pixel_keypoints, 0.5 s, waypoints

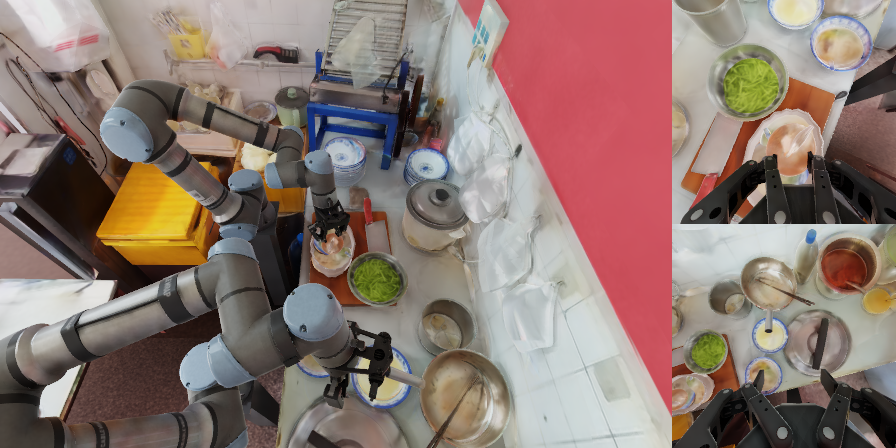R 29 305 693, 20 61 76, -27 78 -56, 87. L -15 58 1124, 10 76 65, -92 33 -23, 41. Camera 1091, 0 -58 -81

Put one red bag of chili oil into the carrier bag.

R503693500520680502507764497 L491494525493536527499532519
